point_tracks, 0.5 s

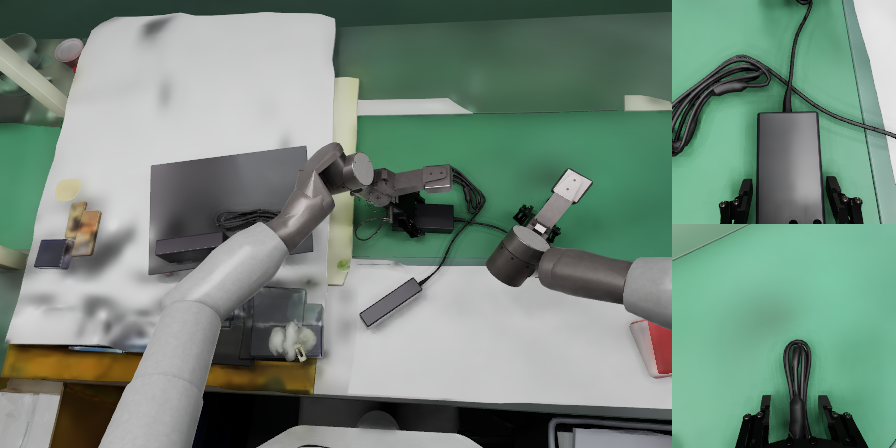R 438 -13 866, 54 -26 80, 74 60 -30, 45. L 185 -17 897, 65 31 69, -8 94 -35, 69. Camera 832, -10 -35 -93
0: (531.7, 233.8, 0.770)
1: (526.9, 209.0, 0.876)
2: (553.8, 227.0, 0.857)
10: (389.2, 197.2, 0.814)
11: (419.4, 235.4, 0.881)
12: (419.6, 198.0, 0.912)

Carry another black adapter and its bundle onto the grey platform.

0: (532.5, 233.4, 0.777)
1: (536.4, 214.8, 0.876)
2: (544.7, 220.3, 0.870)
10: (391.1, 198.3, 0.819)
11: (420.8, 227.8, 0.894)
12: (421.1, 207.3, 0.910)
